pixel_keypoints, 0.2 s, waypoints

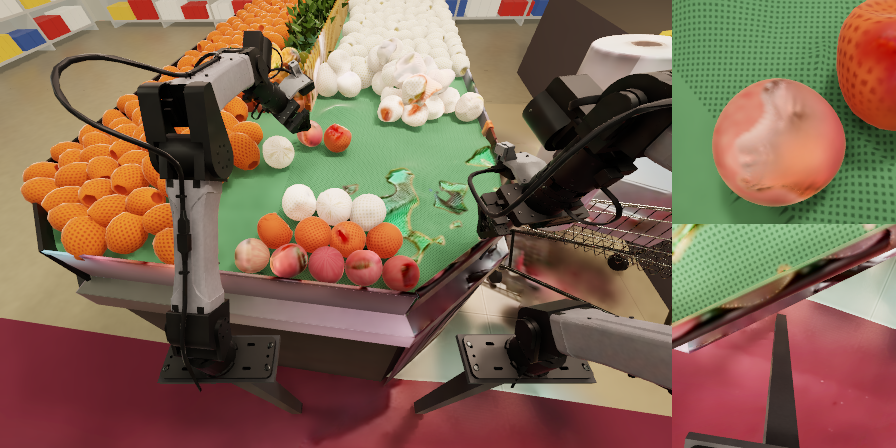R 296 5 464, 0 47 88, 98 -17 9, 94. L -109 -300 757, 41 5 91, 63 70 -32, 92. Camera 511, -4 -63 -78

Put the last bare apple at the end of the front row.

R720443501638513501702496501 L444327563481371554456336555
